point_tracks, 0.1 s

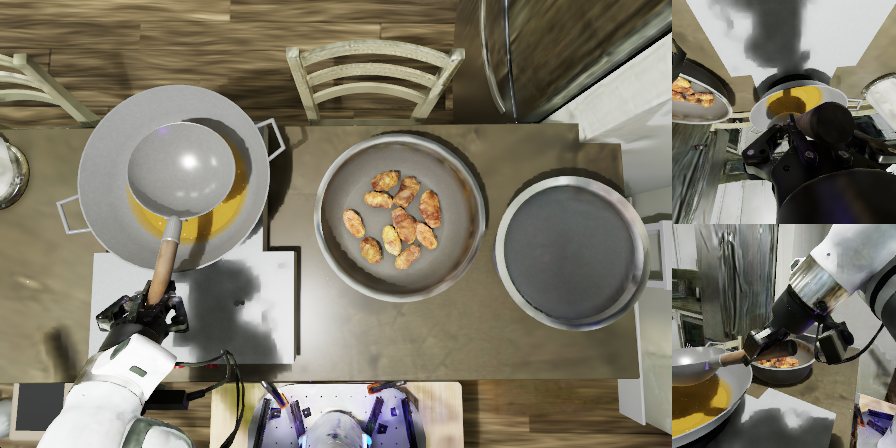R -302 112 690, -5 -52 85, -100 -4 -8, 31. Camera 1011, -1 -10 -99
0: (133.9, 342.9, 0.588)
1: (175.6, 289.3, 0.693)
2: (144.9, 288.6, 0.688)

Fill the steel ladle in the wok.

0: (137.9, 335.9, 0.620)
1: (169.3, 284.3, 0.721)
2: (158.1, 284.8, 0.721)
